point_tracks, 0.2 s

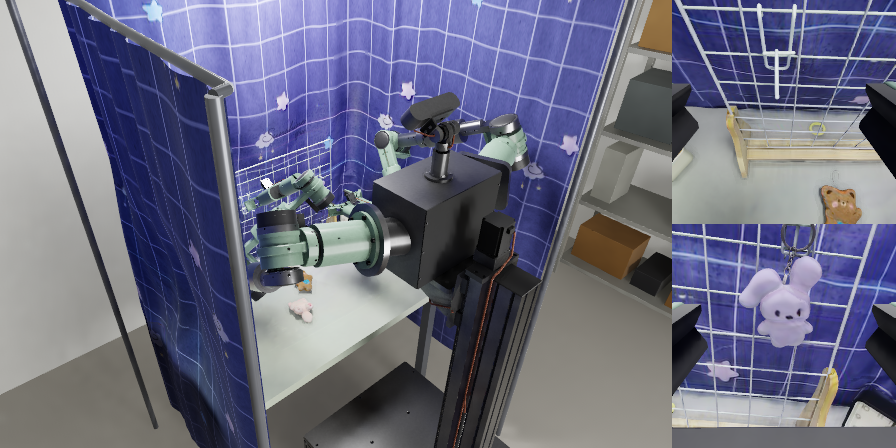R -2 -95 1808, -61 -35 71, 77 -47 43, 75. L -247 -72 1621, -49 15 86, 77 -38 51, 74. Camera 1265, 0 -83 -56
0: (356.6, 208.5, 1.723)
1: (325.3, 203.7, 1.788)
2: (345.4, 191.9, 1.829)
10: (274.2, 194.4, 1.518)
11: (272.2, 196.9, 1.645)
12: (247.6, 207.2, 1.597)

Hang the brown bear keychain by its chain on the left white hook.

0: (358.5, 204.7, 1.714)
1: (327.6, 200.4, 1.783)
2: (348.3, 189.4, 1.824)
10: (274.2, 194.4, 1.518)
11: (272.3, 196.8, 1.645)
12: (247.4, 207.3, 1.597)
